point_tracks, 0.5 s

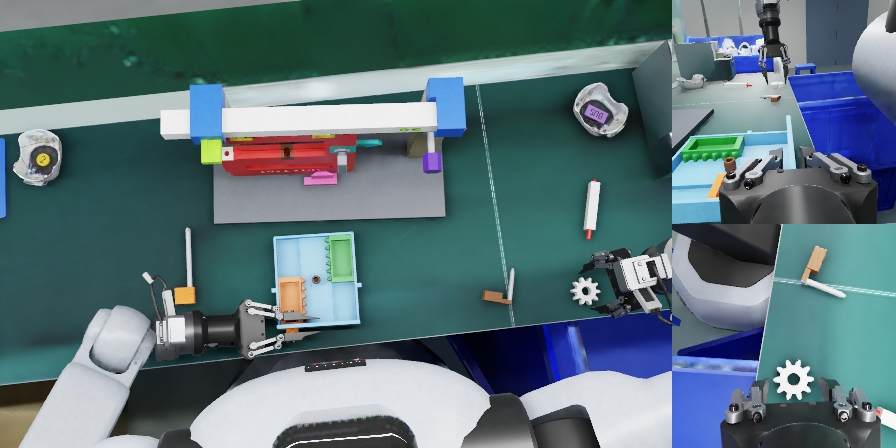R 407 106 1256, -25 23 94, -27 -95 16, 57. L -36 159 1230, 96 -2 27, 7 98 -17, 20. Camera 1273, 0 -17 -99
0: (634.1, 277.5, 1.144)
1: (596.6, 313.1, 1.250)
2: (581.1, 267.2, 1.263)
10: (237.3, 329.9, 1.197)
11: (314.1, 338.0, 1.227)
12: (312.4, 312.6, 1.233)

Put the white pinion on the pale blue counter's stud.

0: (632.8, 277.7, 1.145)
1: (595.7, 313.6, 1.252)
2: (579.9, 267.1, 1.265)
10: (245.1, 329.2, 1.199)
11: (321.6, 337.2, 1.228)
12: (319.9, 312.1, 1.235)
